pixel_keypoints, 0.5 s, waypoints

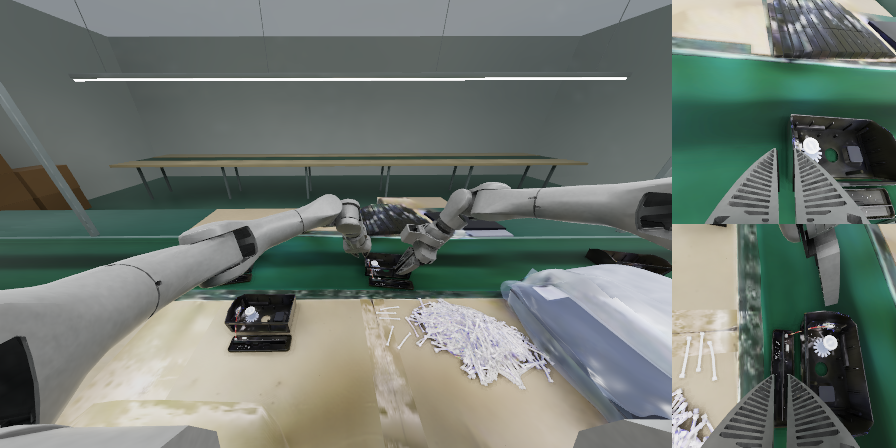R 246 177 748, -36 69 63, 9 -64 76, 13. L 109 132 835, 22 46 86, 98 -9 -20, 19. Base. Camera 595, 0 -89 -46

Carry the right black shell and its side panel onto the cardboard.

R585540509567575502564561513 L525527507533542505522543508 B500500500
